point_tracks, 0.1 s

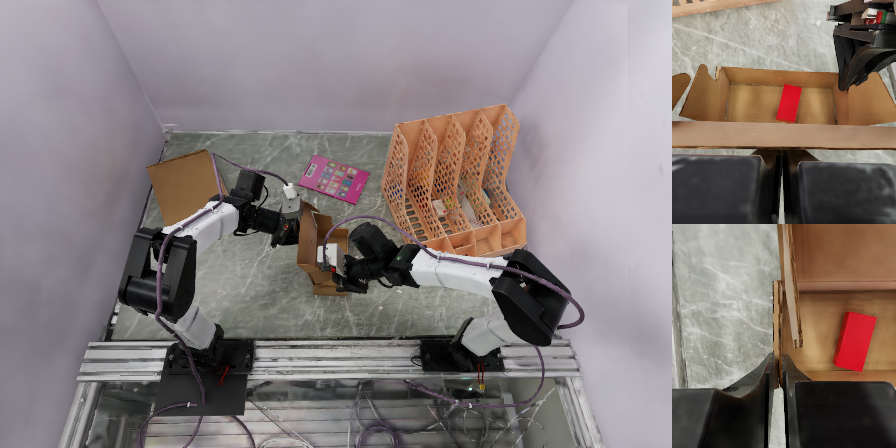R 8 161 939, -73 35 58, 2 -85 52, 8. L -74 40 930, 92 26 30, -3 81 -59, 0. Camera 943, 4 -52 -85
0: (376.5, 274.2, 0.869)
1: (339.0, 291.8, 0.931)
2: (339.1, 281.6, 0.946)
10: (260.5, 228.0, 0.895)
11: (306.5, 243.2, 0.925)
12: (307.2, 236.6, 0.936)

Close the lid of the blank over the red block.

0: (376.5, 274.2, 0.869)
1: (339.1, 290.3, 0.933)
2: (339.2, 283.0, 0.944)
10: (263.0, 225.3, 0.888)
11: (309.4, 239.3, 0.921)
12: (309.9, 232.5, 0.932)
